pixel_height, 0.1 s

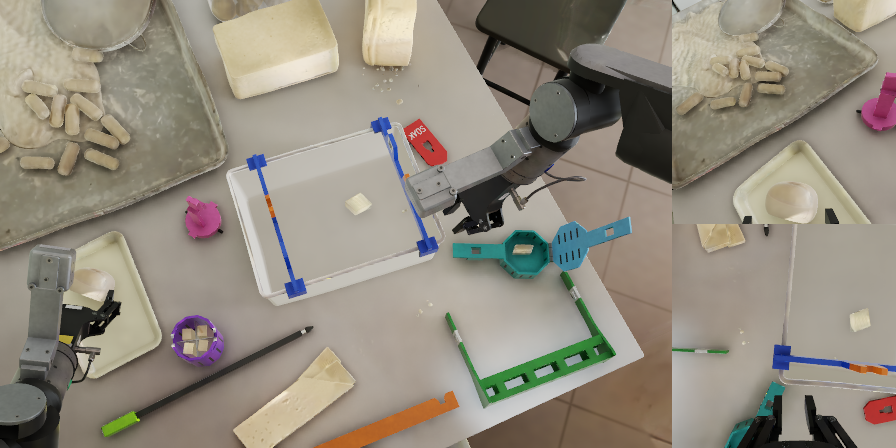R 160 832 299, -30 95 -12, -38 0 93, 20. L -348 887 204, -12 72 69, 97 22 -7, 70. Camera 968, 0 94 33, 100 0 0

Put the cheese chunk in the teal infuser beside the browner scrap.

R440217144503497496499 L080297080500500500501
